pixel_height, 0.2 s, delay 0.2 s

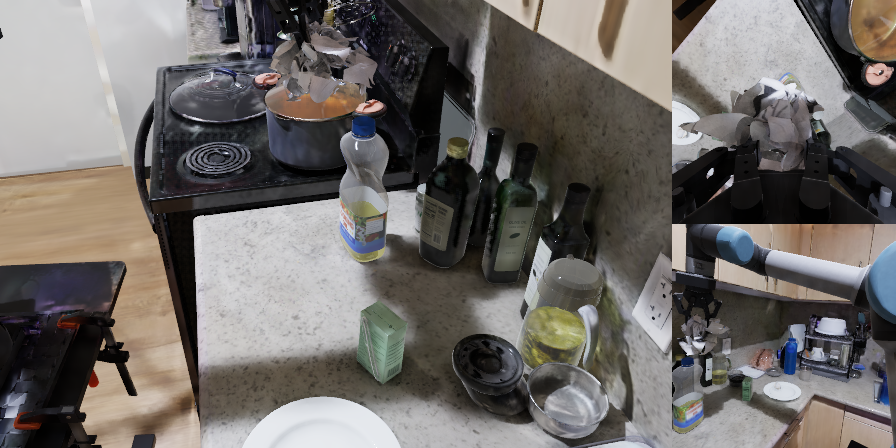R -37 297 882, 28 96 -6, 45 -8 89, 38. Camera 719, 0 60 80, 100 0 0

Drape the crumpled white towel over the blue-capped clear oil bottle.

R338025441490446487463
